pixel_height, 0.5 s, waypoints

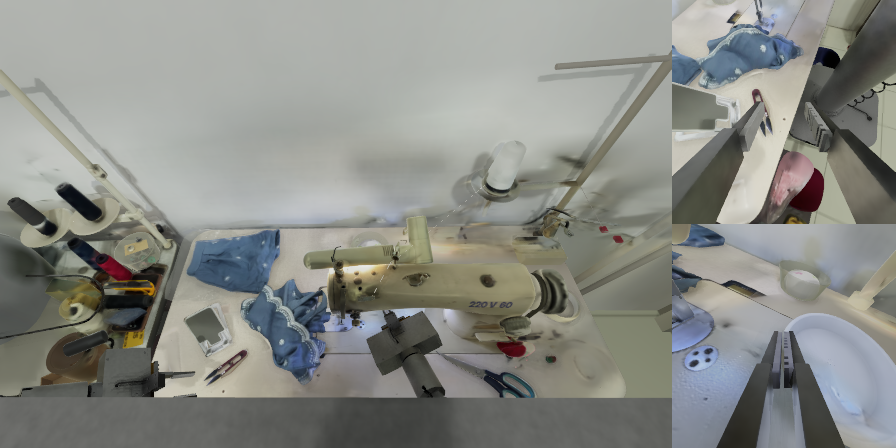R 93 784 315, -23 45 86, 90 -24 36, 3. L -324 694 126, 66 71 24, 33 1 -94, 37. Base. Camera 823, -3 80 60, 100 4 0

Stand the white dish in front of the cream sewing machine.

R379353053500471500497 L188386129500500500499 B500500500
